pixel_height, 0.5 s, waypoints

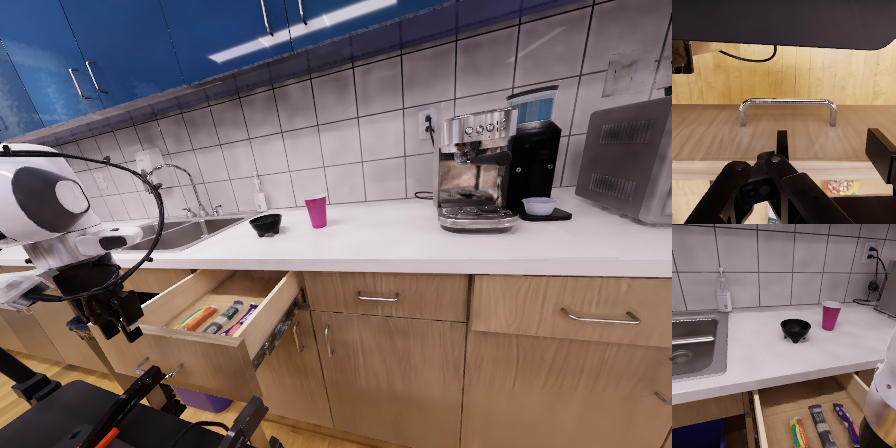R -456 271 331, 0 100 1, -97 0 23, 60. Camera 432, -4 30 95, 99 14 0

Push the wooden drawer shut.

R141345117500502501499
